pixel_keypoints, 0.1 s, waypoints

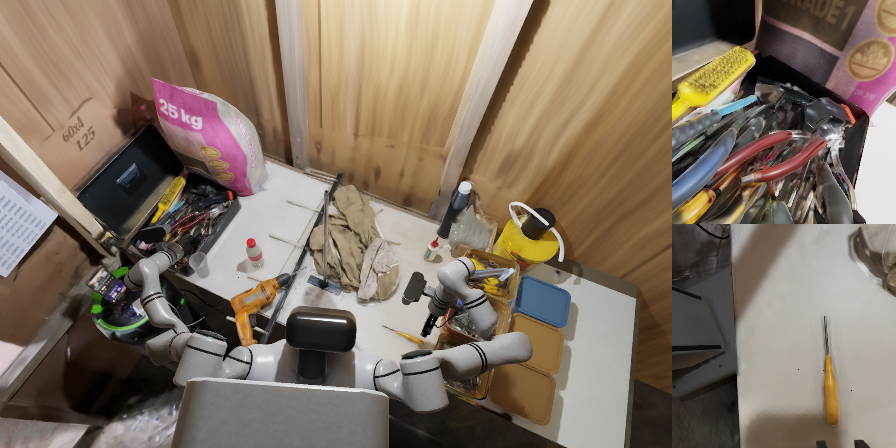R 276 322 1257, -8 64 76, 44 -67 60, 27. L -487 46 1425, 16 -30 94, 96 -16 -22, 24. Camera 1373, 2 -51 -86

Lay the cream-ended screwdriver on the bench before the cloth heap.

R600628500587668498591645502 L343539501364519502359520498
